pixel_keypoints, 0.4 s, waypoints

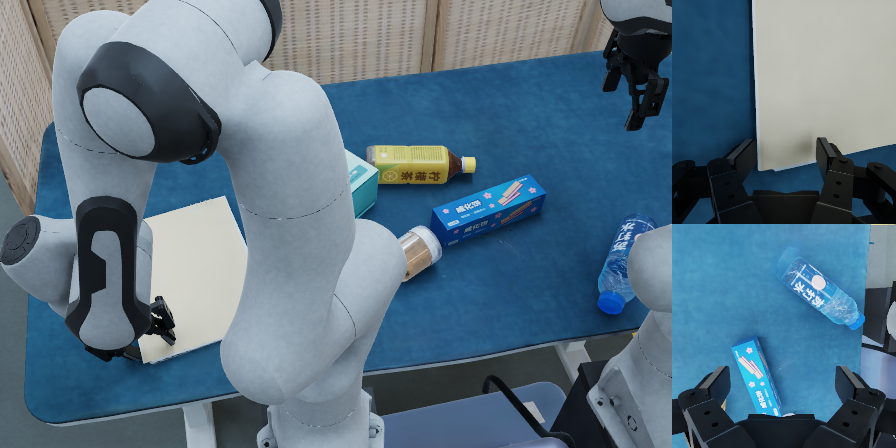R 428 -177 1130, -1 66 75, 14 74 -65, 85. L -292 191 1191, 30 52 80, 89 -46 -4, 51. Camera 1060, 0 -64 -77

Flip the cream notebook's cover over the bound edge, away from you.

L254638500333649483302691499
